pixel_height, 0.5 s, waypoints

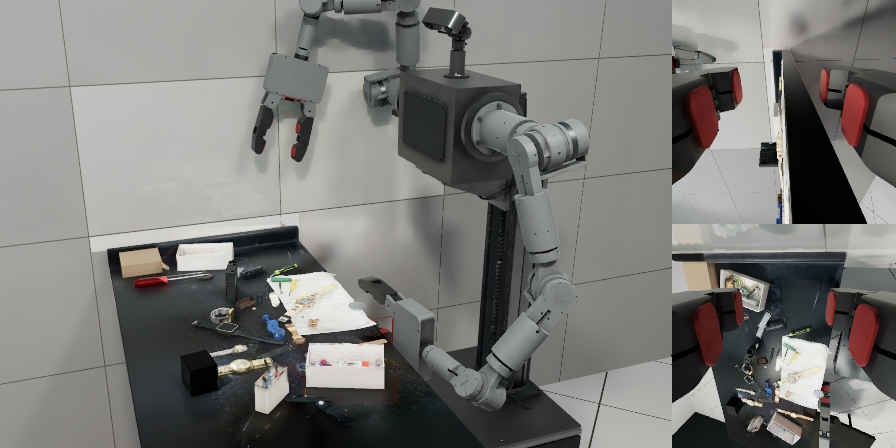R -178 551 2144, -25 96 -12, 90 28 35, 106. L 82 869 1756, -46 1 89, -5 100 -4, 106. Camera 870, 0 34 94, 100 0 0

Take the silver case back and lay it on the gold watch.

R277152320500500500500 L366303001500500500453
